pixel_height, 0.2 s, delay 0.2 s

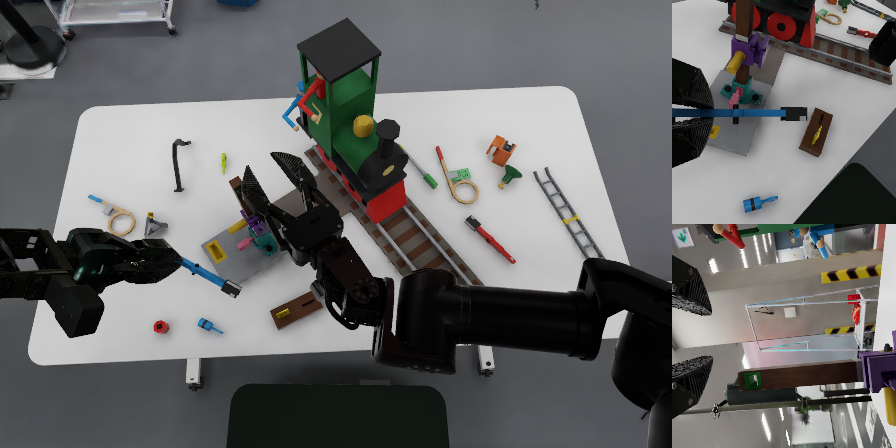R -118 563 337, -57 -1 82, -82 -11 -56, 39. L -277 688 224, 56 79 26, -47 56 -69, 8. Camera 856, -1 92 39, 100 1 0

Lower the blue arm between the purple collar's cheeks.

R262163293500500500501 L187258185492466493492
